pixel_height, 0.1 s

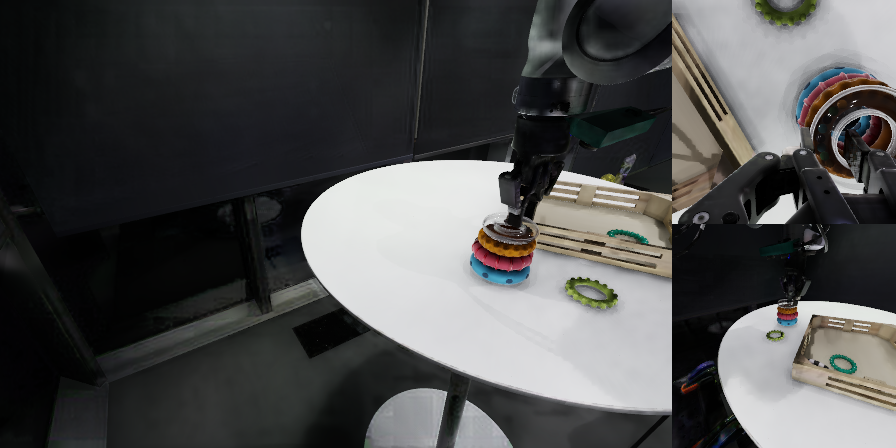R 304 260 488, 1 100 -1, -86 0 -51, 30. Camera 360, -2 47 88, 100 4 0

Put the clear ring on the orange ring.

R521217101501500501509
